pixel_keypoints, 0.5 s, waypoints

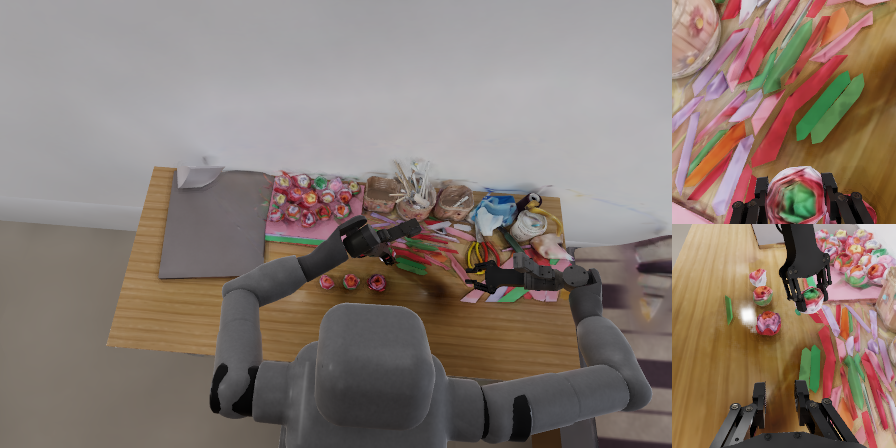R 369 144 1190, -93 0 37, 14 -92 36, 24. L 160 85 1300, 39 17 90, 42 84 -34, 42. Camera 1328, 1 -37 -93

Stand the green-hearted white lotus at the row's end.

R679580500632591499633564501 L556565497570578500561556497
